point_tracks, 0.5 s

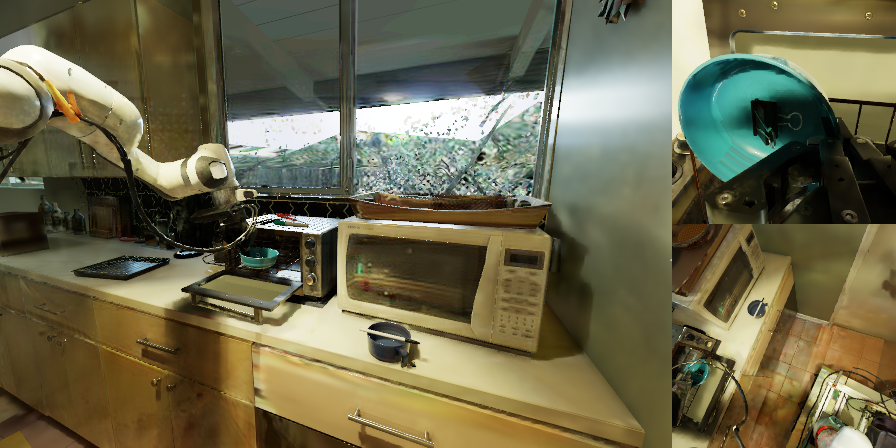R -289 100 869, 22 95 22, -92 13 36, 4. Camera 431, 0 -99 -17
0: (234.4, 219.5, 0.842)
1: (248.8, 254.9, 0.864)
2: (242.7, 255.6, 0.873)

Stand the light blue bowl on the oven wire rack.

0: (230.5, 214.4, 0.893)
1: (245.6, 247.3, 0.918)
2: (241.1, 248.0, 0.926)
